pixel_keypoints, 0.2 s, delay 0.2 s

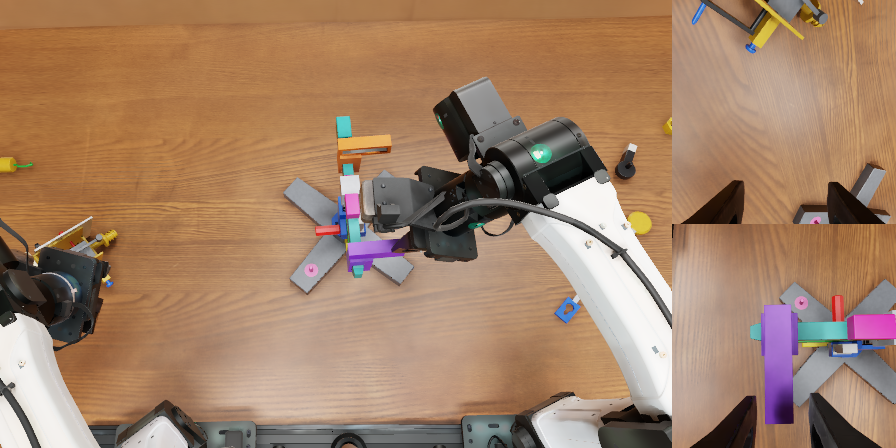R 78 15 695, -50 33 80, -7 -94 34, 28. L -311 78 744, 8 -4 100, 23 -97 -6, 43. Camera 913, 0 -34 -94

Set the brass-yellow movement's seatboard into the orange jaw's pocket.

R631464500566543501561493499 L225614516261570517238628503
